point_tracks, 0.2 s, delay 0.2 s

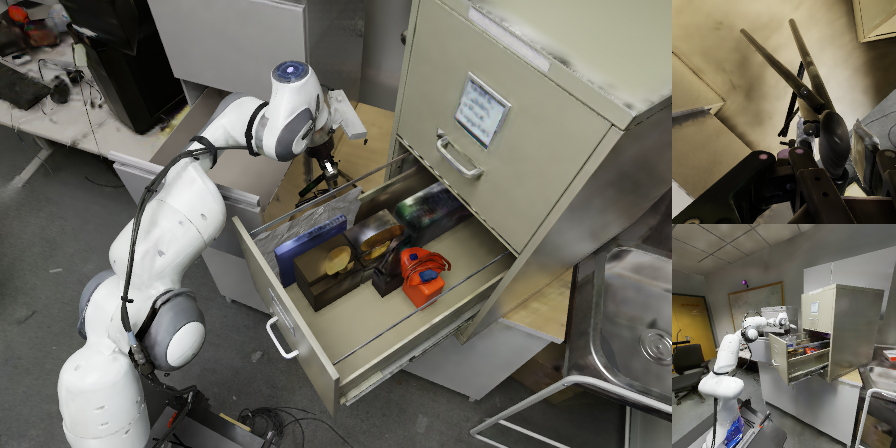R -17 -128 1088, 18 42 89, 38 80 -46, 33. Camera 1104, 1 -56 -83
0: (318.7, 144.1, 0.982)
1: (325.4, 164.4, 1.100)
2: (333.2, 180.3, 1.076)

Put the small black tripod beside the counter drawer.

0: (314.2, 153.7, 0.992)
1: (323.3, 179.8, 1.101)
2: (326.4, 185.6, 1.091)
